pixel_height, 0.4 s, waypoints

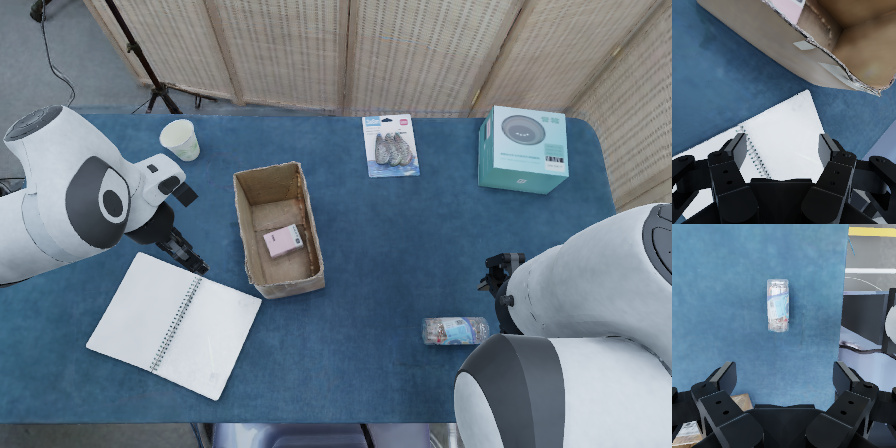R 217 545 67, 0 100 1, 1 1 -100, 85. L -243 699 198, 27 94 -21, 68 -34 -65, 64. Camera 863, 2 94 35, 100 -2 0

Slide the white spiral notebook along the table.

L134301077481470477501
